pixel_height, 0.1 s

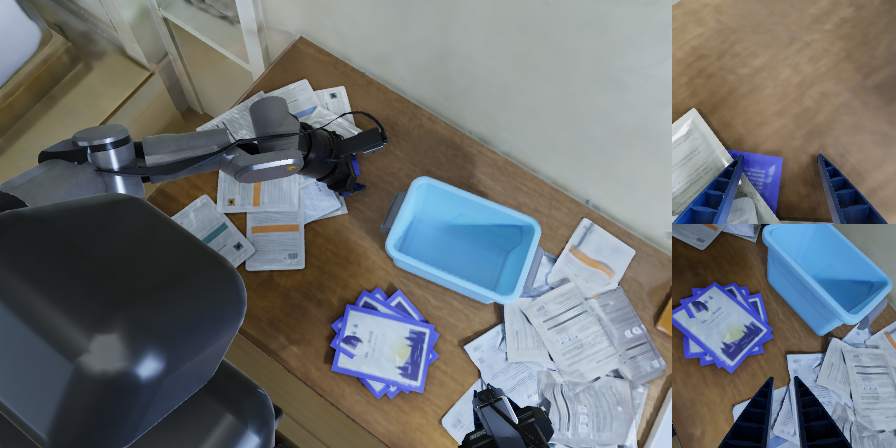R 221 858 57, -11 70 70, 88 -26 40, 18. L 41 1027 507, 52 83 22, 30 7 -95, 62. Camera 1041, 0 93 36, 100 0 0

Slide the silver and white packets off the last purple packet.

R486396183500500500501 L346177011499501501501
